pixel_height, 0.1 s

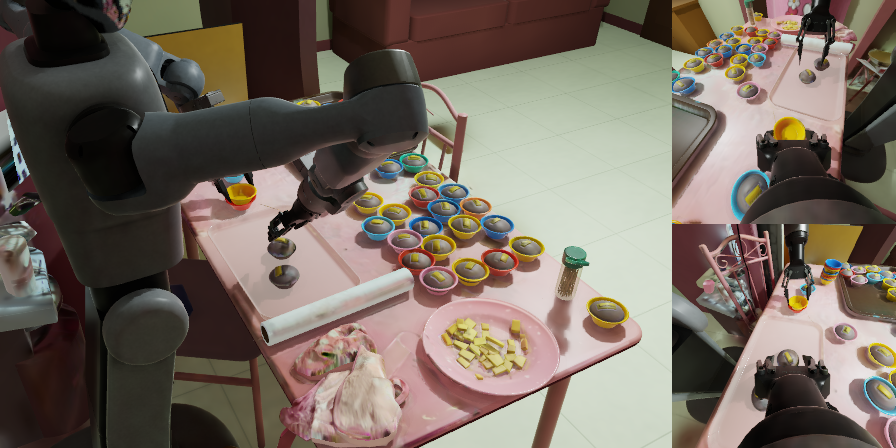R -109 804 1120, -39 80 46, 76 0 66, 67. L -225 831 1324, 44 82 -38, -66 1 -75, 73. Camera 869, 0 57 82, 100 -1 0

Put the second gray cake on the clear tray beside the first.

R284228081500500500501 L241195032500500501498
